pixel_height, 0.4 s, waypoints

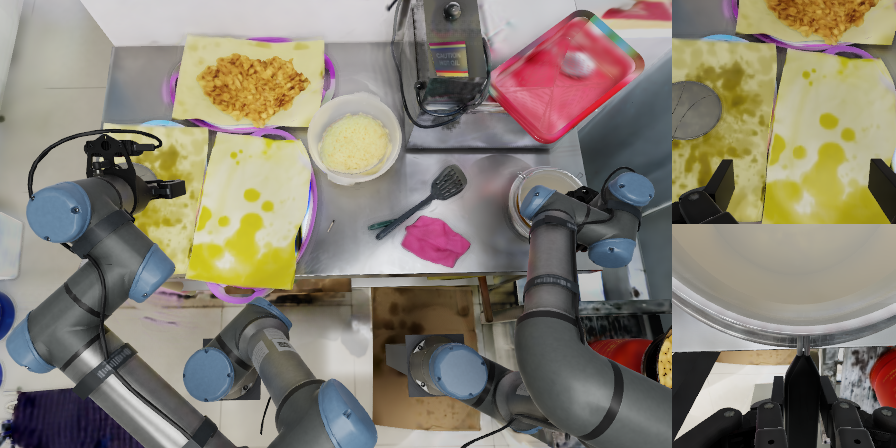R 597 1101 220, -1 97 -23, 100 1 -1, 25. L -359 794 297, 0 89 47, 100 -1 2, 88. Camera 1217, 0 96 26, 100 0 0

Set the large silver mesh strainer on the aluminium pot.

R560253111500500500481 L156185423500500500497
